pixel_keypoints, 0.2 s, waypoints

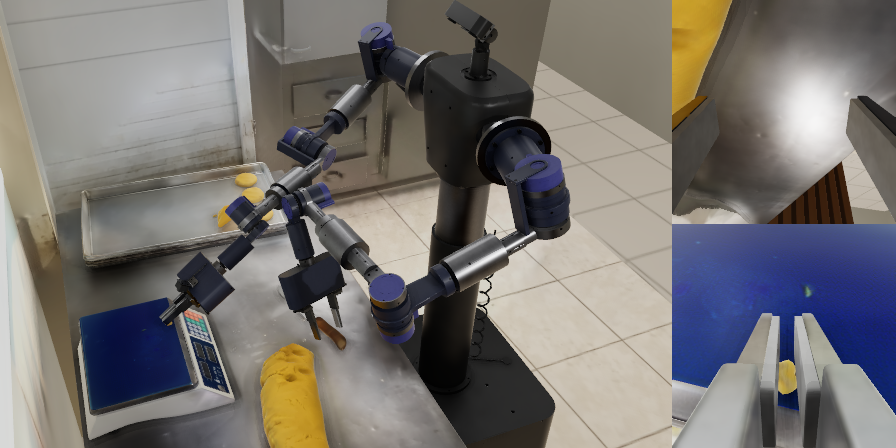R -413 228 1746, -72 69 -12, -57 -47 68, 5. L -20 249 1709, 27 93 24, 76 -36 55, 58. Camera 1310, 0 -83 -56

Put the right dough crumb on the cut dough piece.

R368583497333637498330631495 L478587500503646499480665501
